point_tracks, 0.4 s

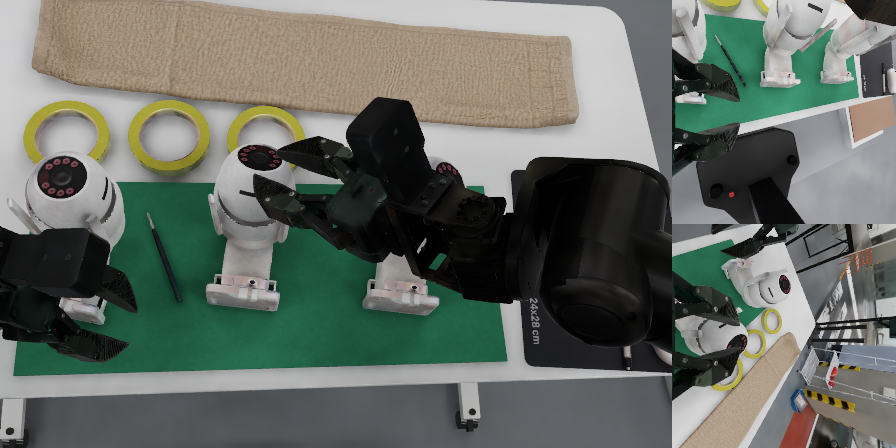R -64 -57 690, -72 -31 62, 62 -70 36, 33. L -224 107 712, 38 39 84, -13 92 -37, 33. Camera 851, 14 -35 -93
0: (359.8, 202.6, 0.615)
1: (256.0, 186.3, 0.680)
2: (289.8, 151.5, 0.699)
10: (37.6, 289.8, 0.611)
11: (117.1, 349.9, 0.702)
12: (129.6, 300.9, 0.721)

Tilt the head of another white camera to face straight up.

0: (373.4, 200.0, 0.627)
1: (269.4, 186.5, 0.692)
2: (301.1, 151.6, 0.711)
10: (91.8, 264.0, 0.638)
11: (159.9, 325.2, 0.729)
12: (170.1, 278.1, 0.749)
